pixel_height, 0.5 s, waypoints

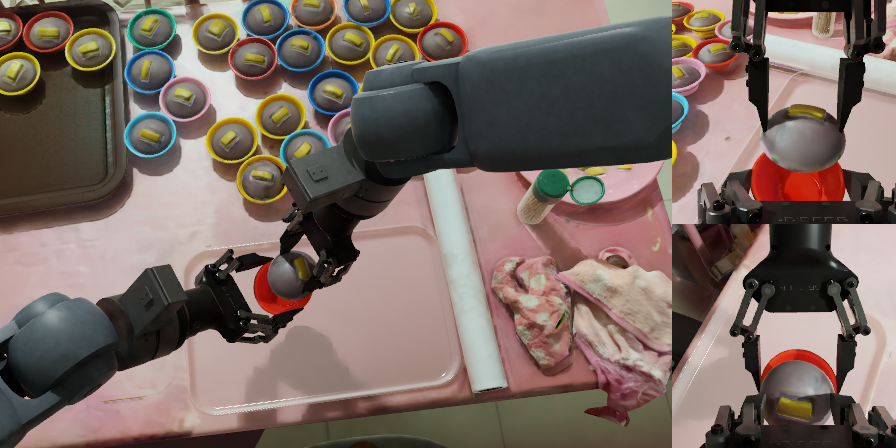R -49 789 226, -37 90 -22, -50 0 87, 51. L -66 830 221, 64 67 38, 51 0 -86, 74. Camera 915, 0 94 34, 100 0 0

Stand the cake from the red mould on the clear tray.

R324305107500500500497 L167316077500515500497
